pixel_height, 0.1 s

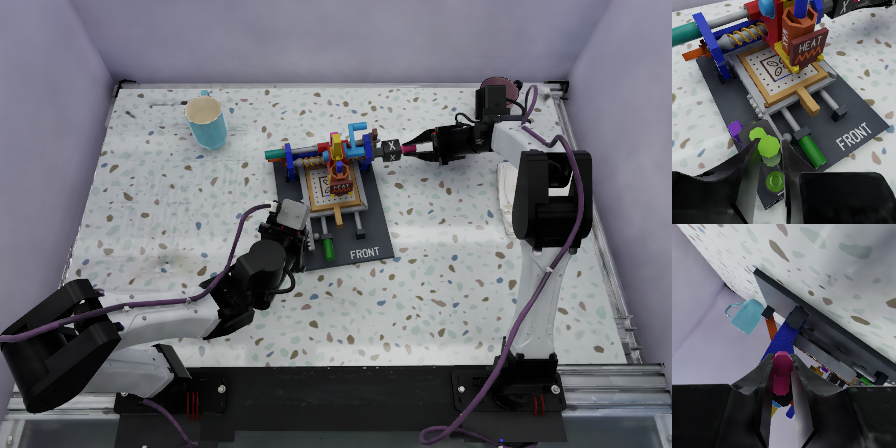R 161 874 666, -69 64 34, 14 58 -80, 17. L -68 835 444, 33 26 91, 94 0 -35, 18. Camera 949, 0 88 48, 100 0 0

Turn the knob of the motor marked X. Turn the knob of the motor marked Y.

R414144114507498503483 L299231113500500500482
